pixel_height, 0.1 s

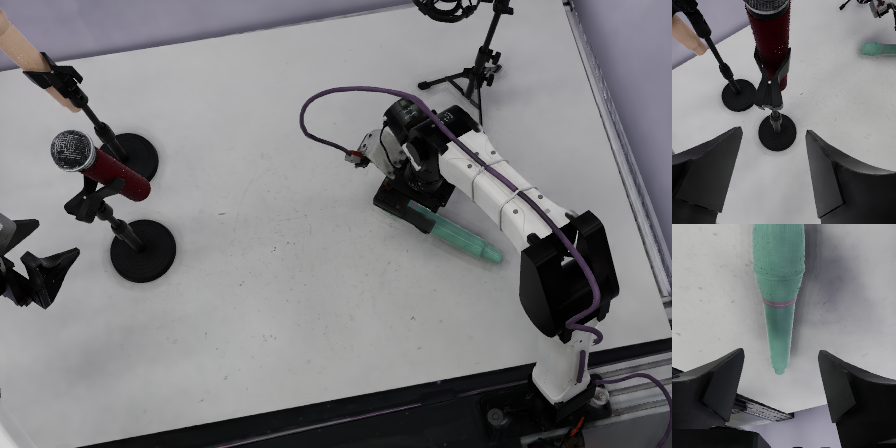R 153 1055 369, -5 100 3, 48 0 88, 78. L -371 841 251, 50 32 80, 85 -1 -53, 64. Camera 1137, 0 95 31, 100 0 0

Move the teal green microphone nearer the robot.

R434207084500500500501 L050239297500500500501
